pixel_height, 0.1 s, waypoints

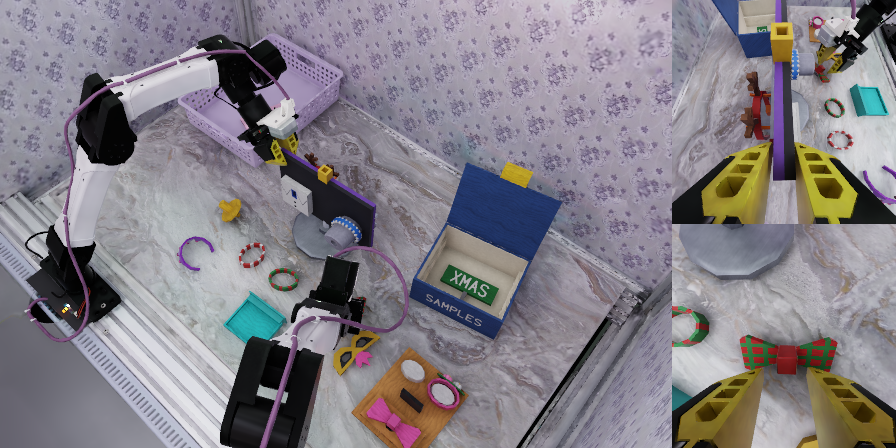R 0 1028 501, 9 86 50, 98 1 -20, 41. L -105 882 767, 52 71 -47, -65 -3 -76, 18. Camera 1057, 0 82 57, 100 1 0

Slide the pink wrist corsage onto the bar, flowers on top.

R389353079460532518527 L286158175500500499499
